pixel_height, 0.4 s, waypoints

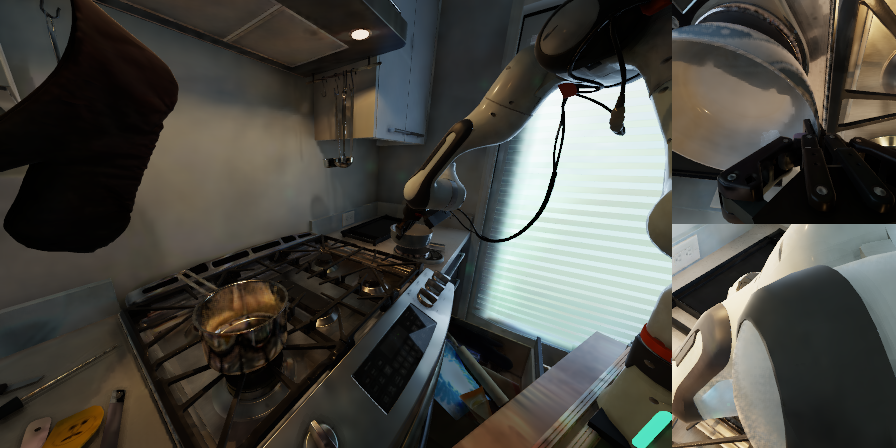R 262 311 872, -22 89 40, -73 13 -68, 6. Camera 426, 0 29 96, 100 0 0

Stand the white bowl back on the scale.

R399240098500504502495
